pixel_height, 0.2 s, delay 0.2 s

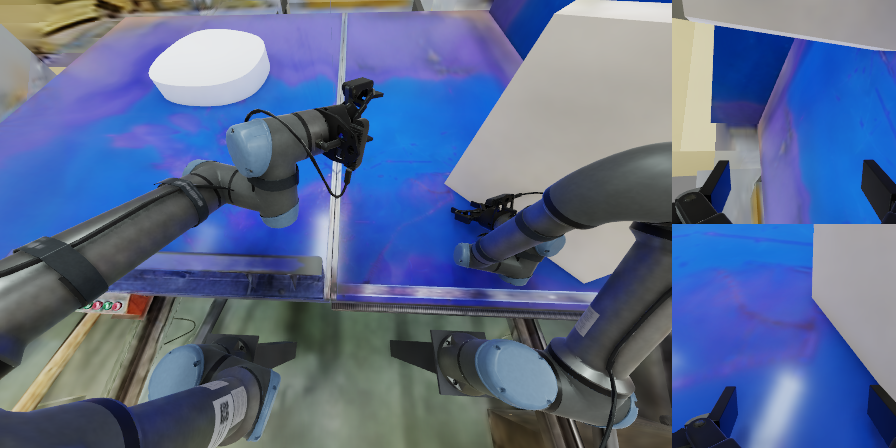R 479 727 459, -30 57 77, 94 5 33, 87. L 79 311 437, 71 29 64, -13 95 -29, 87. Camera 749, -2 88 47, 100 3 0

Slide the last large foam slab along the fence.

R460206020500500500501 L375117438500500500501
